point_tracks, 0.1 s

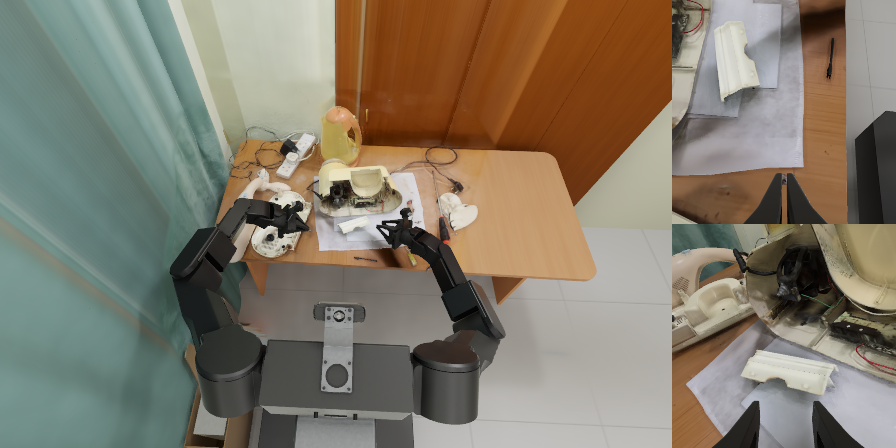R 158 5 1293, -75 -36 55, 66 -44 61, 29. L -103 15 1271, 79 29 53, 8 82 -56, 2. Camera 1194, 0 -54 -84
0: (411.9, 238.9, 1.228)
1: (377.7, 228.6, 1.279)
2: (385.9, 222.4, 1.308)
10: (274.6, 217.7, 1.207)
11: (305.8, 231.2, 1.265)
12: (305.6, 225.7, 1.277)

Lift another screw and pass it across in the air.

0: (413.3, 239.0, 1.216)
1: (380.9, 226.6, 1.279)
2: (390.8, 221.9, 1.308)
10: (271.0, 215.0, 1.197)
11: (299.1, 230.6, 1.268)
12: (298.9, 225.6, 1.279)
